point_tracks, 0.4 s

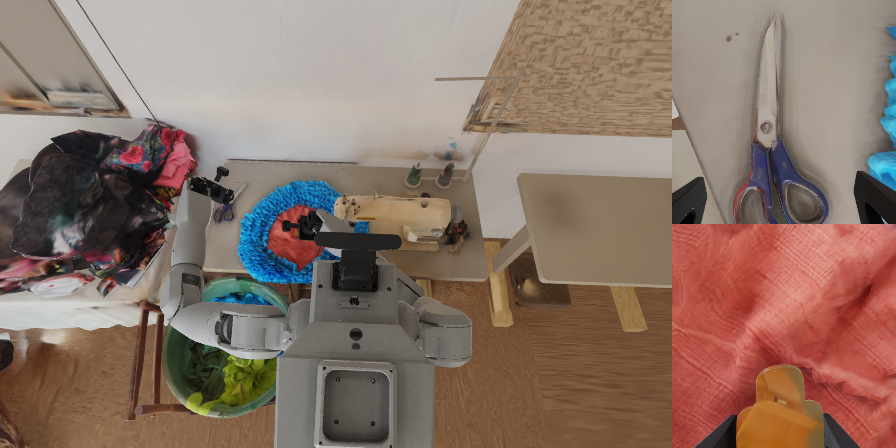R -145 40 1603, -36 28 89, -2 -96 29, 43. L -470 -126 1593, 20 3 98, 89 42 -19, 76. Camera 1474, 1 -47 -88
0: (310.4, 225.7, 1.497)
1: (301.9, 240.6, 1.594)
2: (302.0, 226.4, 1.613)
10: (209.5, 190.8, 1.476)
11: (234.1, 198.7, 1.584)
12: (215.1, 189.5, 1.603)

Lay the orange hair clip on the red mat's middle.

0: (310.7, 225.1, 1.496)
1: (302.1, 235.1, 1.600)
2: (302.1, 230.5, 1.606)
10: (209.5, 190.8, 1.475)
11: (234.1, 198.8, 1.584)
12: (215.0, 189.5, 1.602)
